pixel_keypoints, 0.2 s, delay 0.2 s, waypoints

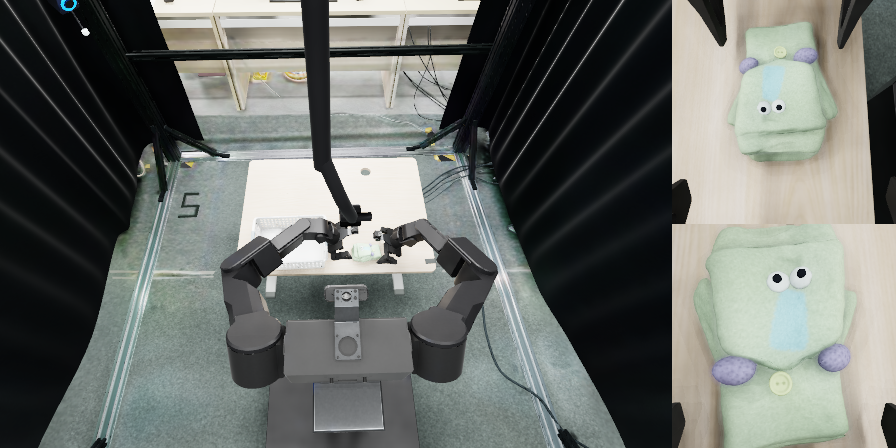R 171 106 1395, -60 42 68, 1 -85 53, 98. L 47 83 1335, 60 37 71, 5 87 -50, 96. Camera 1279, 0 -52 -85

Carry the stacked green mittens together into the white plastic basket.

R563523505542563502541519506 L502520533521558528518516533
